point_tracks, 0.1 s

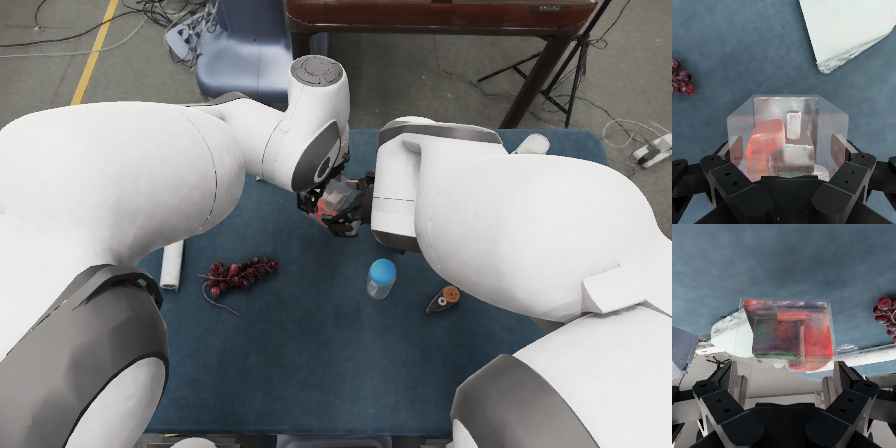R 3 -45 820, -64 -11 76, -54 77 -34, 85. L -22 -63 823, 1 42 91, 54 -76 35, 80. Camera 865, -1 -41 -91
0: (380.1, 206.7, 0.728)
1: (351.1, 182.8, 0.837)
2: (323.1, 221.8, 0.802)
10: (322.9, 159.9, 0.714)
11: (338.5, 175.4, 0.840)
12: (311.1, 211.7, 0.806)

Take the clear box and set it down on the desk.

0: (380.2, 206.7, 0.728)
1: (350.6, 183.5, 0.837)
2: (323.6, 221.0, 0.803)
10: (322.9, 159.9, 0.714)
11: (333.2, 182.4, 0.834)
12: (316.8, 204.2, 0.813)
